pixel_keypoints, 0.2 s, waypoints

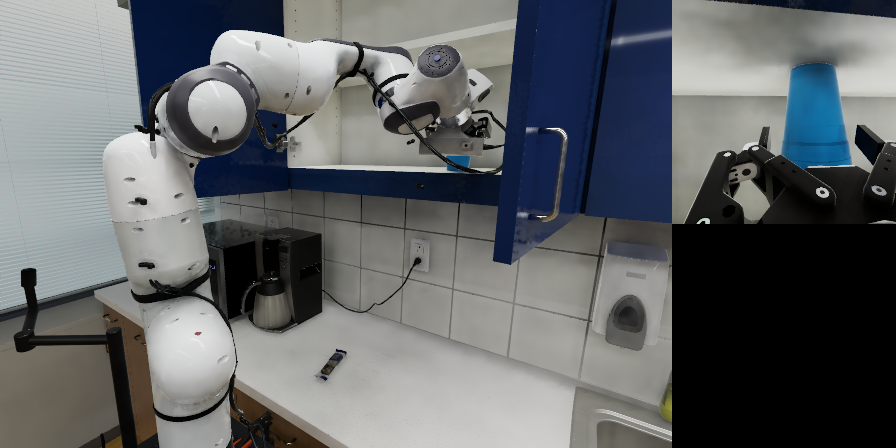R 326 -214 891, 43 21 88, -88 -9 46, 87. Camera 696, 0 -98 -21

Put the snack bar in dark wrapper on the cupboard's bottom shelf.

R605344386632380405590381401
